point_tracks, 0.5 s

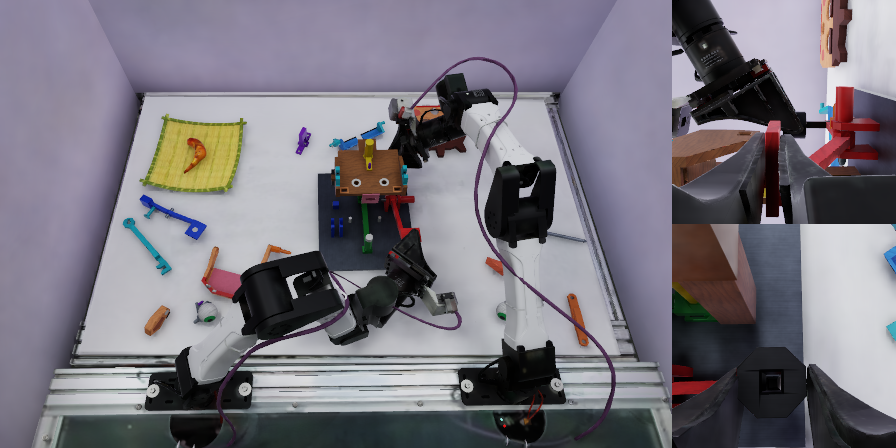R 127 -151 1075, -87 27 41, -3 -87 49, 32. L 164 29 961, 65 -66 38, 1 50 87, 9. Camera 954, 1 -49 -87
0: (441.0, 141.1, 1.026)
1: (391.9, 167.8, 1.062)
2: (389.8, 149.8, 1.088)
10: (379.6, 279.3, 0.916)
11: (414.2, 241.6, 0.974)
12: (416.1, 234.8, 0.949)

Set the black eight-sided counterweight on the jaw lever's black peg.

0: (441.5, 143.3, 1.030)
1: (391.8, 163.9, 1.074)
2: (391.1, 157.0, 1.084)
10: (379.6, 279.3, 0.917)
11: (414.2, 241.6, 0.974)
12: (416.1, 234.9, 0.949)
